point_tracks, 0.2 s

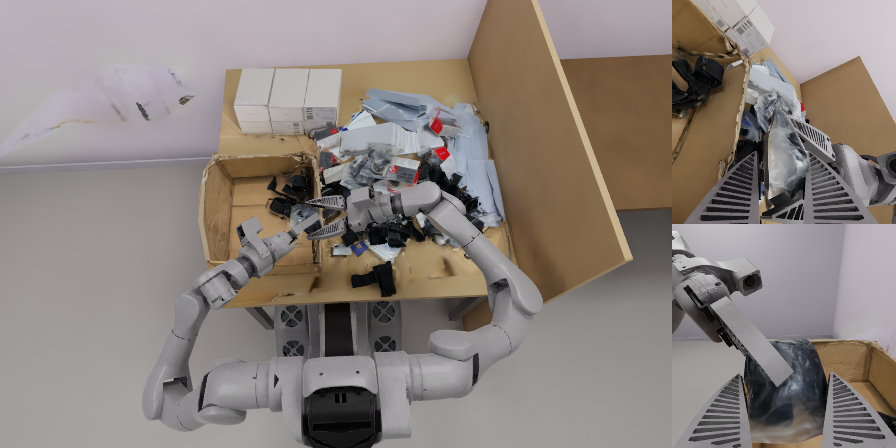R -73 -11 1153, -95 17 27, -4 -91 42, 97. L -76 -6 1141, 60 -45 67, 56 -37 -74, 52. Camera 1330, -2 -41 -91
0: (350.7, 212.7, 1.120)
1: (311.0, 238.9, 1.128)
2: (310.4, 202.1, 1.177)
10: (280.3, 242.0, 1.061)
11: (315.9, 217.0, 1.114)
12: (303.1, 226.4, 1.167)

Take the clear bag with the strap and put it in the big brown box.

0: (352.3, 212.4, 1.118)
1: (312.5, 241.5, 1.122)
2: (311.7, 198.7, 1.178)
10: (280.3, 242.1, 1.061)
11: (315.0, 217.8, 1.118)
12: (303.9, 225.9, 1.164)
